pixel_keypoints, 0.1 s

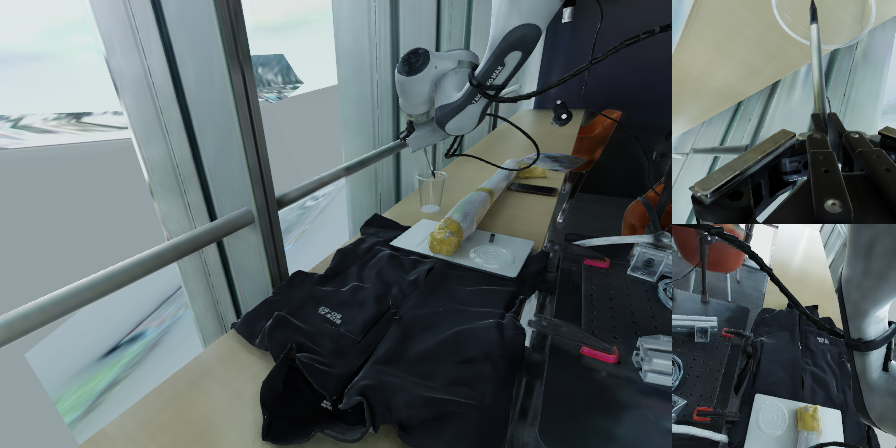R 262 -249 992, 29 26 92, -91 36 19, 9. Camera 443, -8 -90 -42

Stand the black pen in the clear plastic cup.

R582364520587393519581397517
